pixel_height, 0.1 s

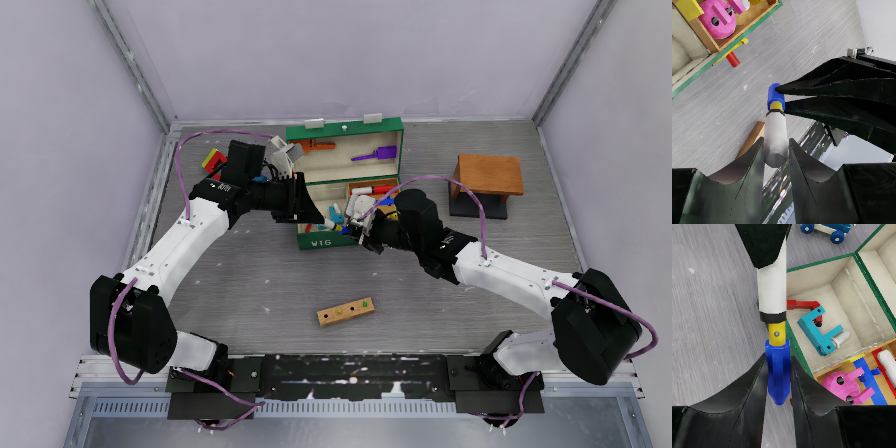R 9 777 428, -85 36 38, 31 -24 92, 16. L -58 735 439, 80 55 25, 60 -69 -40, 17. Camera 955, -2 87 50, 100 2 0

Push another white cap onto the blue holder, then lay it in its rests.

R349231178500500500484 L320218217501499500483
